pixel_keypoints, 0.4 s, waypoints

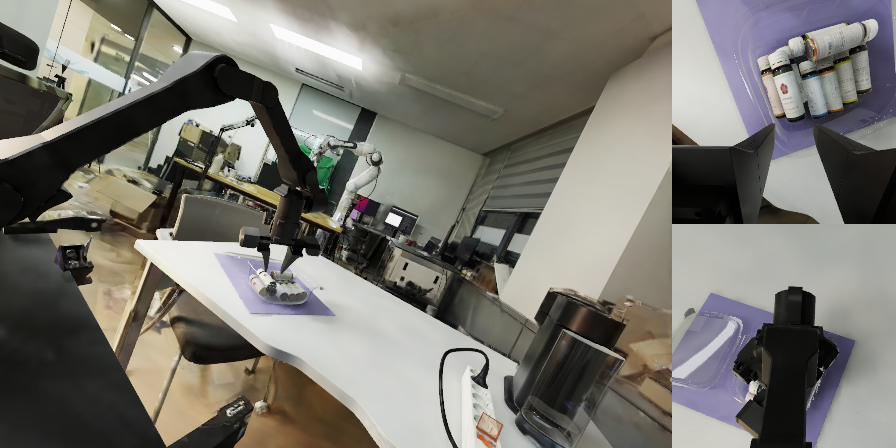R -151 109 665, -30 91 30, 90 16 39, 35. Camera 305, 39 -92 -9

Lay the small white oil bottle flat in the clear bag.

R450502483423571453447572480
